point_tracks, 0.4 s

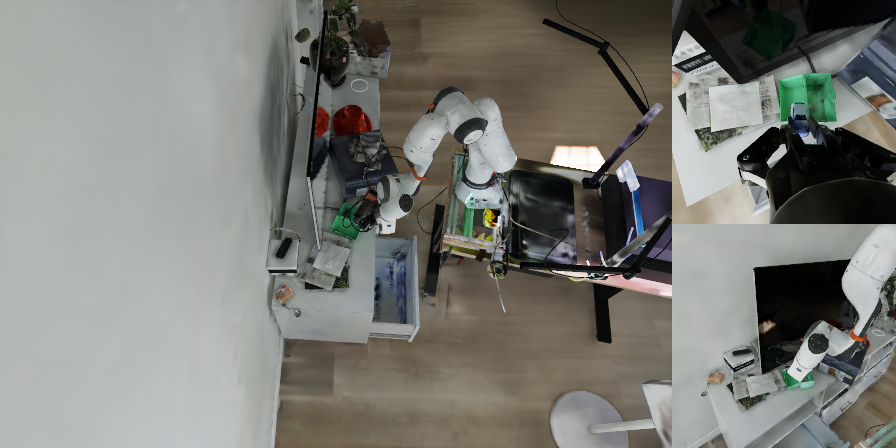R 120 -5 1943, -43 22 87, 50 -75 44, 33. Camera 2320, 0 -50 -87
0: (376.3, 216.7, 1.838)
1: (359.9, 227.4, 1.931)
2: (365.4, 218.6, 1.954)

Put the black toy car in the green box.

0: (370.0, 203.7, 1.862)
1: (357.5, 213.9, 1.964)
2: (359.4, 210.6, 1.973)
